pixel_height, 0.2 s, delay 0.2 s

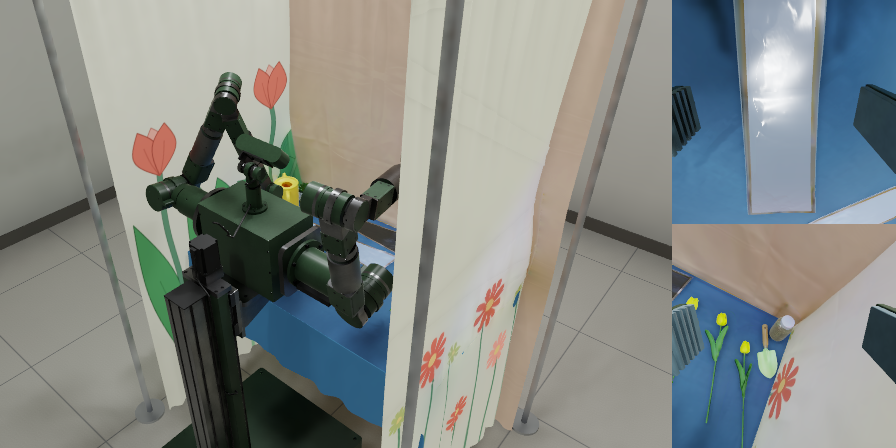R 310 817 1361, 51 62 59, 86 -39 -34, 86. L -150 1208 1524, 11 99 1, -7 -1 100, 86. Camera 1289, 0 56 83, 100 0 0

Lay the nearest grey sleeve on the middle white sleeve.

R451189470 L290268070500500503501
